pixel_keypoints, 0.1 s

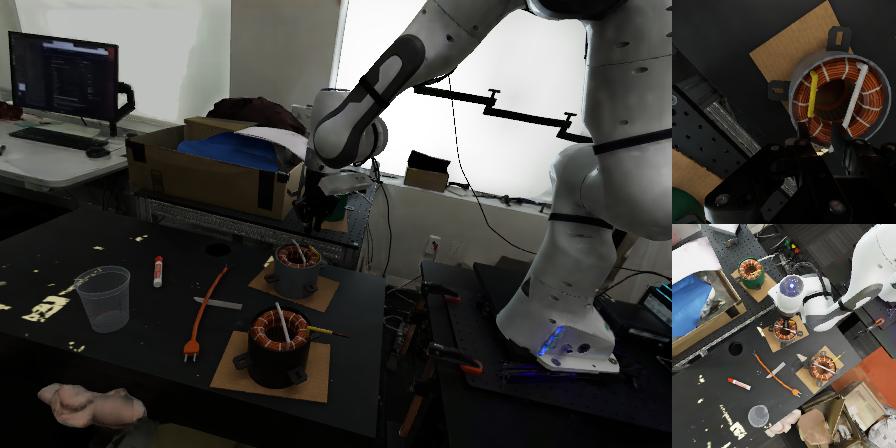R -61 11 856, -17 86 47, -76 19 -62, 27. Camera 572, 16 -88 -44

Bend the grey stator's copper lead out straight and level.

R486443495486505489475509494
